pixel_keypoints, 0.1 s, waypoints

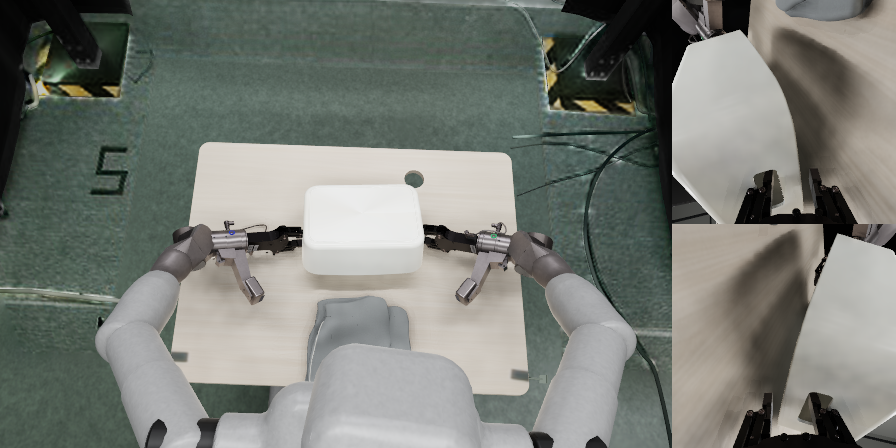R 198 26 1316, -88 -15 45, -32 -52 -79, 37. L -78 34 1309, 91 -5 41, -32 53 78, 37. Camera 1286, 0 -35 -94

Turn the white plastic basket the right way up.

R632530501582526497579502494 L419526503467531498471507495
